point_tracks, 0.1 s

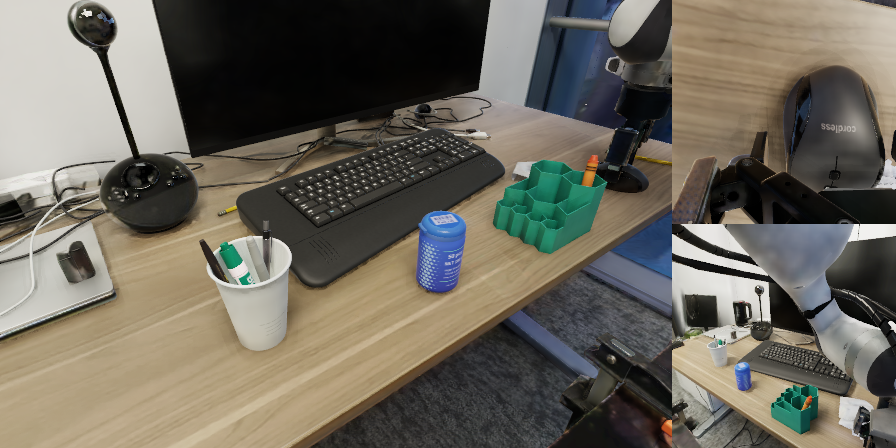R 530 -94 759, 5 84 54, -70 41 -58, 89. Camera 368, -4 -84 -54
0: (640.4, 110.9, 0.695)
1: (625.9, 165.0, 0.791)
2: (608.7, 184.4, 0.728)

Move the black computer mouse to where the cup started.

0: (640.2, 111.2, 0.696)
1: (622.4, 168.8, 0.780)
2: (611.4, 180.7, 0.740)
